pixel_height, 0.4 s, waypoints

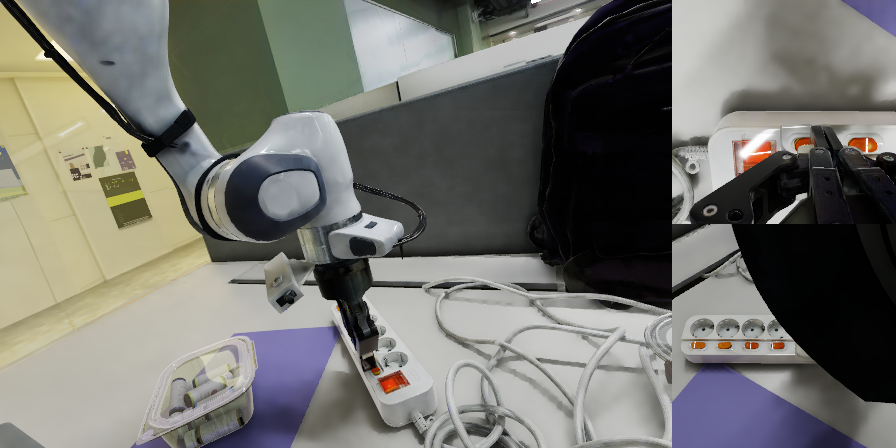R -32 312 430, 1 100 -1, -23 1 97, 0. Camera 361, -6 24 97, 97 24 0

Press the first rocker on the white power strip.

R354320109502499501540
